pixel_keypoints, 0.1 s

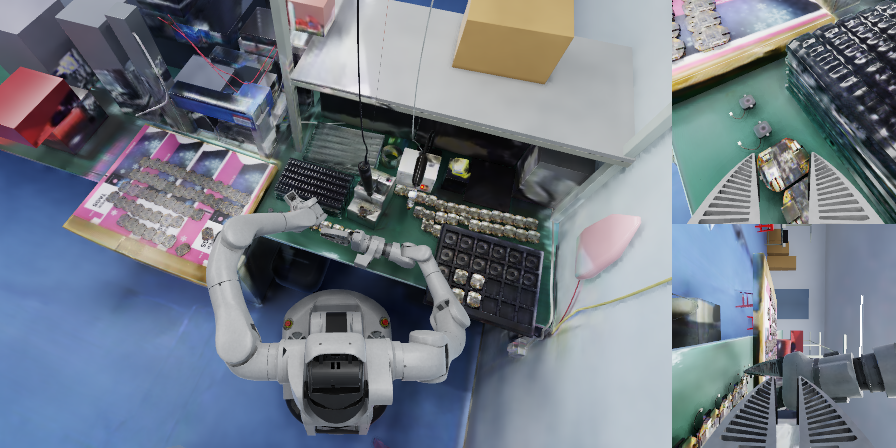R -46 36 1433, -95 -26 15, -1 -46 -89, 24. L -191 -34 1570, -33 3 94, 77 -57 29, 59. Camera 1406, -1 -46 -89

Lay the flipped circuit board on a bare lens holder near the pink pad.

R517526500489518504488509496 L463486500465480501448497499
